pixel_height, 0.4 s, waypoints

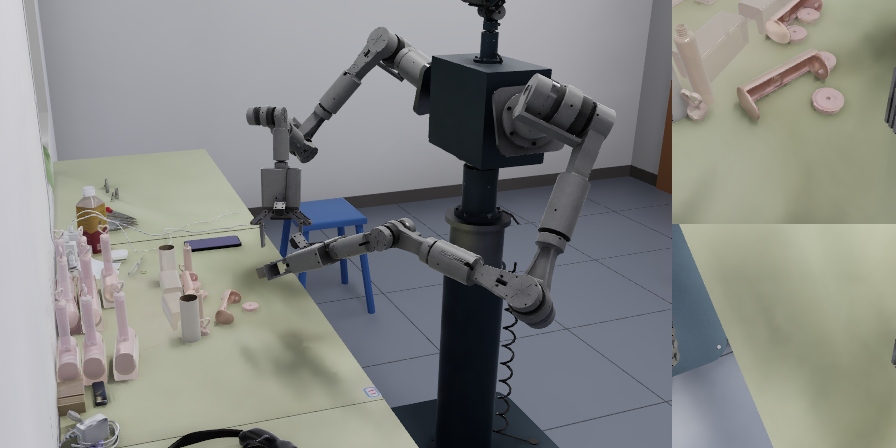R -136 729 1828, -1 98 -20, -100 0 3, 81. L -136 677 1581, -68 43 59, 66 0 76, 81. Base. Camera 846, 0 34 94, 100 0 0

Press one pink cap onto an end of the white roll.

R281247116500500500500 L274267169 B520504500
